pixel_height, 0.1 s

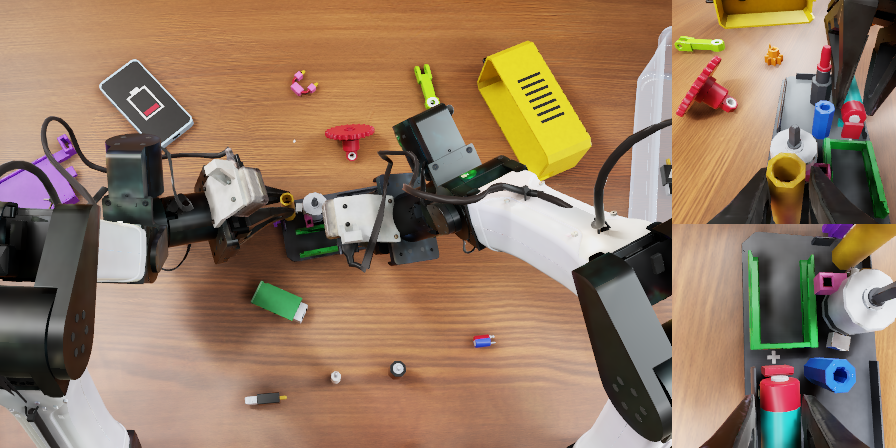R 49 877 278, -52 85 7, -16 -19 97, 22. L -53 855 306, 89 35 29, 31 0 -95, 16. Camera 906, 1 95 31, 100 -1 0

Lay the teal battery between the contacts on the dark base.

R366229050501499501499 L279212040495498501484
